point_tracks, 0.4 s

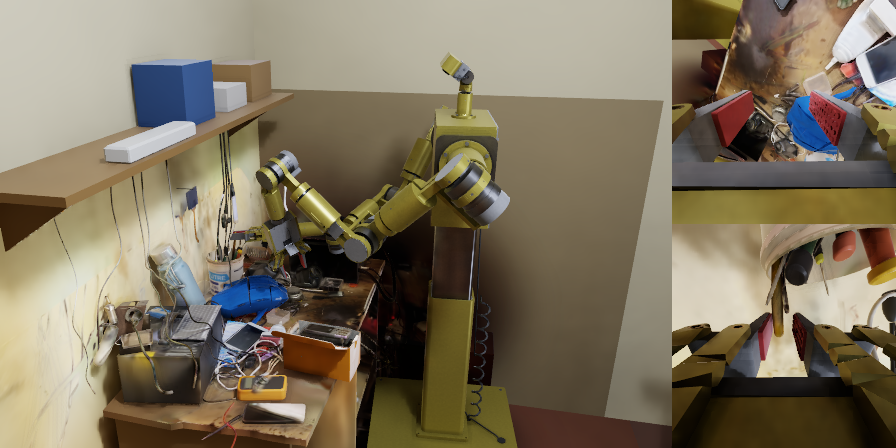R -348 40 2049, -98 8 16, -14 24 -96, 23. L -127 135 1776, 16 73 66, -84 46 -30, 60. Camera 928, 0 -94 -34
0: (269.0, 232.6, 2.030)
1: (237.5, 233.9, 2.070)
2: (233.8, 237.1, 2.029)
10: (285.1, 240.6, 1.697)
11: (282.3, 275.5, 1.764)
12: (305.1, 262.7, 1.788)

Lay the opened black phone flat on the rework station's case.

0: (273.2, 227.7, 2.021)
1: (241.8, 228.8, 2.065)
2: (237.5, 232.3, 2.016)
10: (285.1, 240.5, 1.697)
11: (282.0, 275.6, 1.764)
12: (305.3, 262.5, 1.789)
